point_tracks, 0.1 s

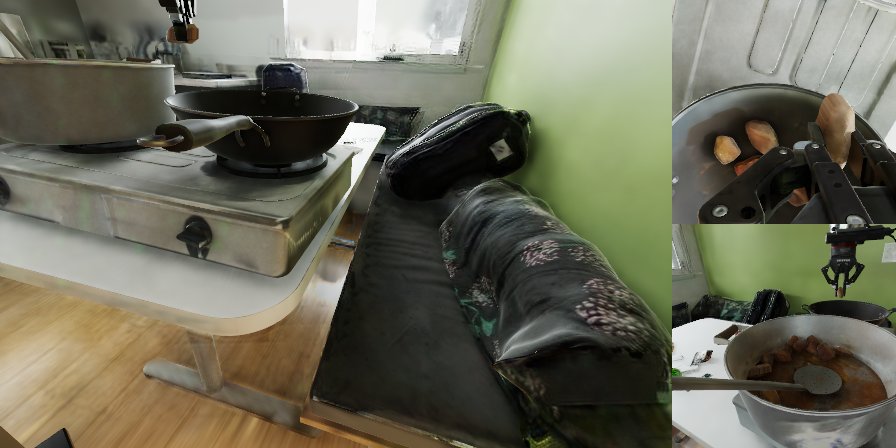R -274 -343 489, -4 88 48, -7 -48 88, 22. Camera 287, 5 -87 -50
0: (166.5, -57.5, 0.432)
1: (178.7, 32.2, 0.471)
2: (188.5, 35.4, 0.507)

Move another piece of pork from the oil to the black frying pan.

0: (196.3, -39.4, 0.444)
1: (207.3, 47.6, 0.495)
2: (211.5, 48.3, 0.512)
